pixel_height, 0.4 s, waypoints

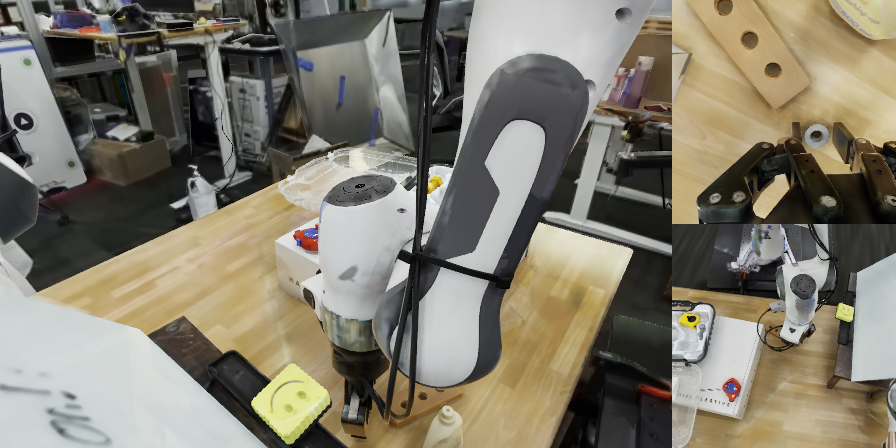R 19 518 377, 1 100 0, -20 0 -98, 31. Camera 538, -1 50 87, 100 3 0

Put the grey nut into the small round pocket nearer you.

R360418020499500500469
